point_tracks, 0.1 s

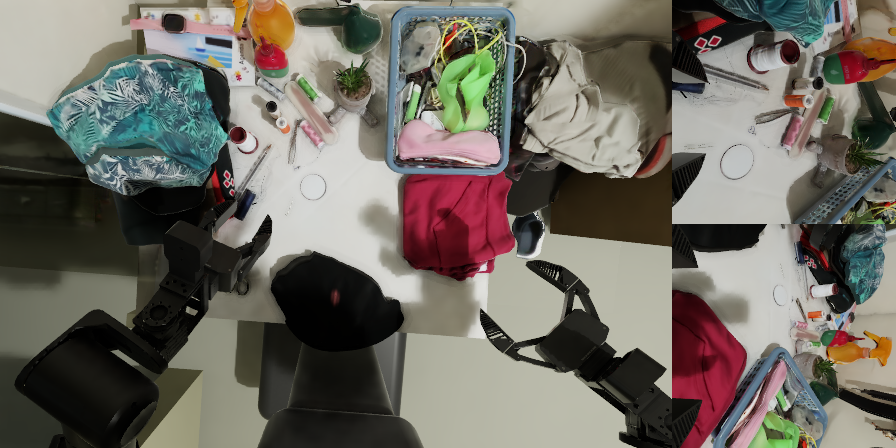R 243 86 533, -60 -61 51, 70 -71 -3, 94. L -149 -17 609, 31 -65 69, 92 40 -4, 58. Camera 706, 1 4 -100
0: (570.5, 342.1, 0.471)
1: (469.1, 306.9, 0.534)
2: (522.6, 253.6, 0.531)
10: (211.7, 264.2, 0.526)
11: (270.7, 223.1, 0.608)
12: (230.0, 205.1, 0.611)

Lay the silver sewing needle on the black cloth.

0: (539.9, 355.0, 0.482)
1: (441.1, 336.6, 0.544)
2: (479.6, 273.7, 0.541)
10: (235.9, 231.4, 0.524)
11: (281.4, 205.2, 0.626)
12: (254.1, 191.7, 0.626)
